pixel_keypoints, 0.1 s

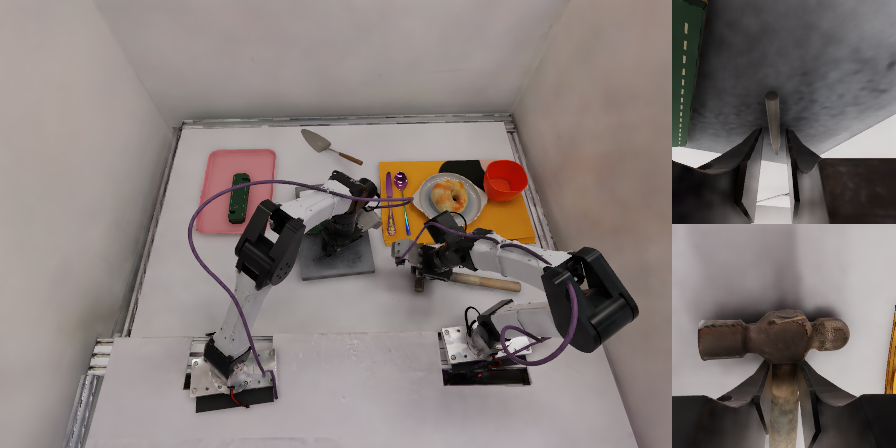R 252 131 991, -30 33 89, 13 -91 38, 20. L -18 72 1013, -7 52 85, 54 73 -41, 20. Camera 954, -2 -49 -87

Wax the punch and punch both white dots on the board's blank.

R618555503592588500592554508 L496505500498549498489529502
